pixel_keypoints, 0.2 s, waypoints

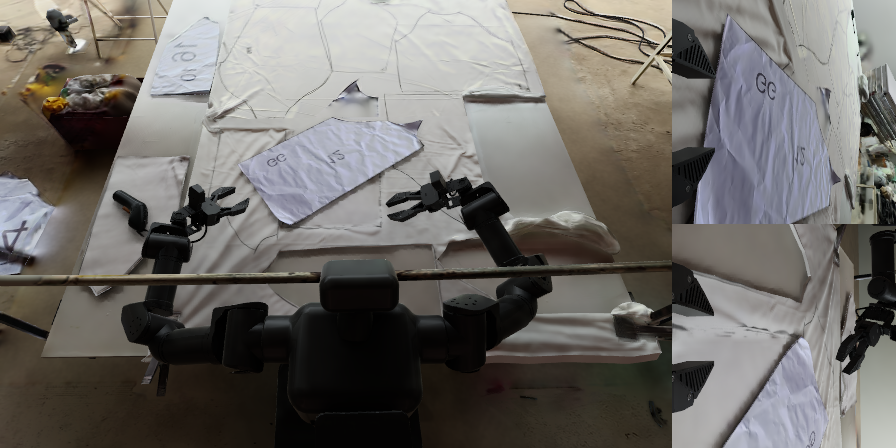R 187 -47 1286, -86 27 42, -3 -86 50, 43. L -340 -101 1331, 56 -42 71, 77 57 -27, 65. Camera 1166, 0 -51 -86

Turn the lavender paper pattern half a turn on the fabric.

R587464500555494498553466502 L387473500421466500407447499
